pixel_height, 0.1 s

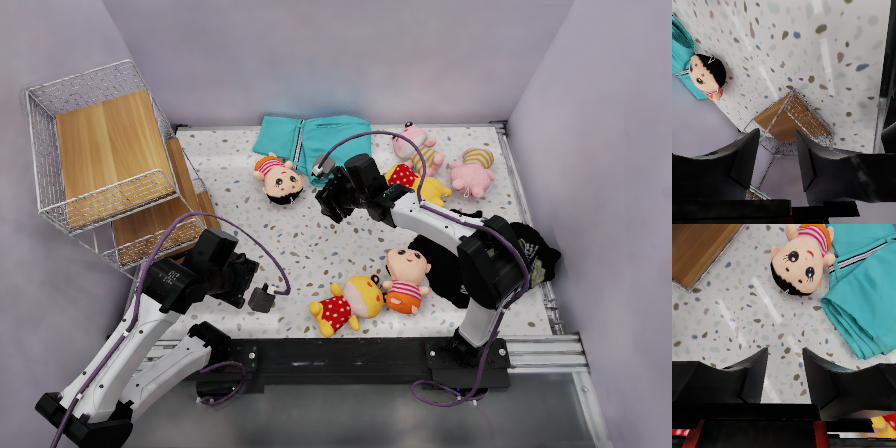R -28 835 511, -69 59 42, 50 -4 86, 50. L -251 797 314, 19 90 40, -37 44 -82, 51. Camera 980, -1 88 47, 100 1 0

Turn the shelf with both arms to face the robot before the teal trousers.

R315205162508498509501 L226272184493497492499
